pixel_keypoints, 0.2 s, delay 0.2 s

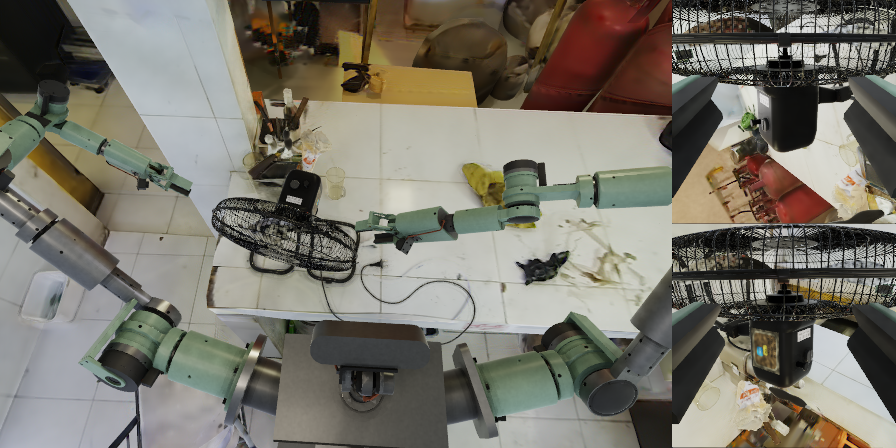R 74 21 889, -76 11 64, -62 -40 -68, 61. L -378 -89 989, 85 44 30, -39 14 91, 60. Camera 1235, 0 -48 -88

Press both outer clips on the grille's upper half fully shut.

R580505496545524502522501491 L305413499350454506352442491
